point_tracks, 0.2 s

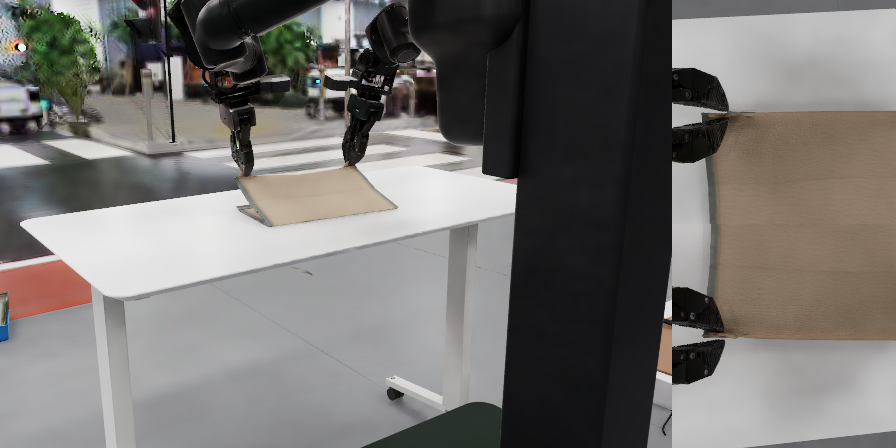R 36 -159 1740, -26 90 35, -51 -43 74, 9. L -212 -123 1593, 4 85 52, 50 43 -75, 9. Camera 378, 0 -97 -25
0: (363.4, 115.3, 1.698)
1: (353.3, 162.9, 1.729)
2: (347.3, 158.7, 1.750)
10: (238.4, 122.4, 1.531)
11: (246.8, 173.1, 1.582)
12: (241.8, 168.4, 1.604)

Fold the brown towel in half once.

0: (361.5, 127.8, 1.711)
1: (350.3, 174.0, 1.745)
2: (346.2, 171.0, 1.760)
10: (237.2, 136.3, 1.544)
11: (244.4, 185.3, 1.599)
12: (240.9, 181.9, 1.614)
